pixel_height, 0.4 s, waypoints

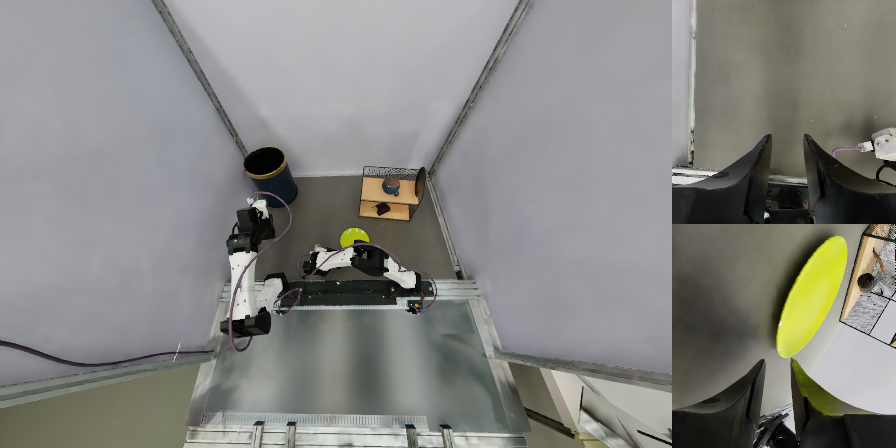R 4 924 339, 37 62 70, 28 -79 55, 26. L -322 716 380, -7 71 70, 100 1 9, 32. Camera 962, -4 87 49, 100 4 0

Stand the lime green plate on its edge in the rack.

R346254025500503496501 L270230247500500500499
